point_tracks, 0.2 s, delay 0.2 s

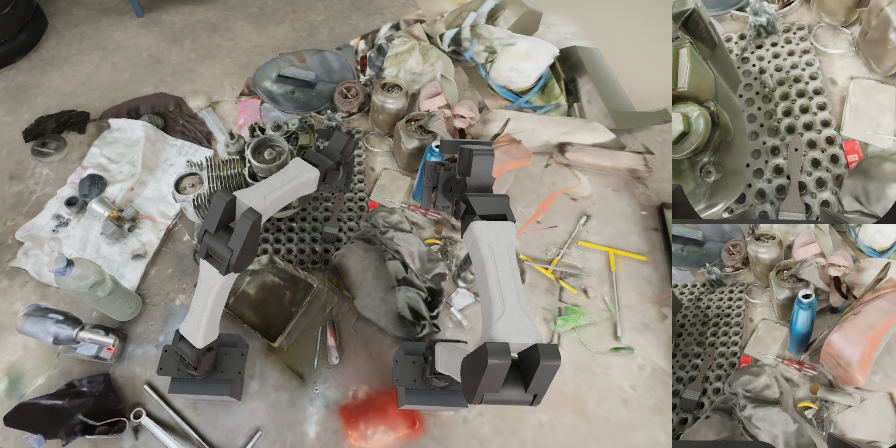R 240 -56 856, 2 -31 95, 100 3 -1, 73. L -11 -106 1056, 7 -17 98, 99 16 -4, 54. Camera 1073, 1 -49 -87
0: (458.0, 214.7, 0.742)
1: (422.1, 198.5, 0.856)
2: (463.6, 199.9, 0.855)
10: (327.9, 189.3, 0.938)
11: (345.2, 188.0, 1.055)
12: (318.7, 183.7, 1.058)

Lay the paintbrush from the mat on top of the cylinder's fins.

10: (338.7, 191.9, 1.016)
11: (353.5, 192.9, 1.133)
12: (328.8, 188.1, 1.137)
